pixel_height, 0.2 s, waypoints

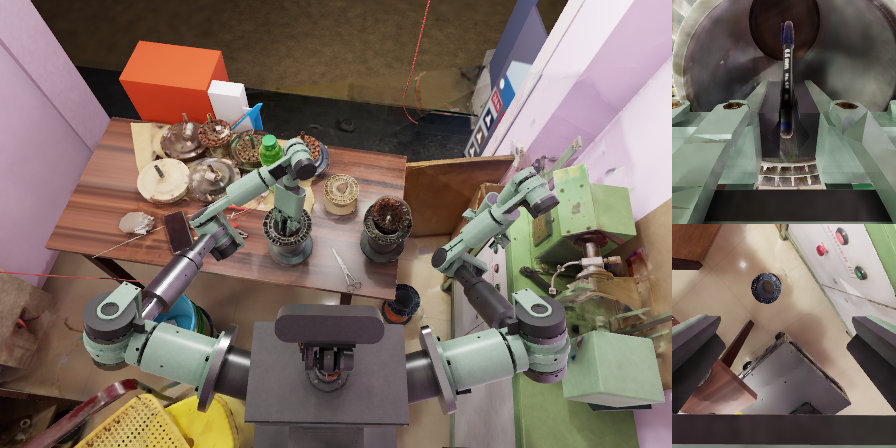R 470 1142 552, 1 100 1, 70 -1 -71, 75. L -135 1193 595, -14 96 -24, 84 -1 -54, 8. Camera 1345, 2 89 46, 100 -2 0

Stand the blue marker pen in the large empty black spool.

L285230152500500500512
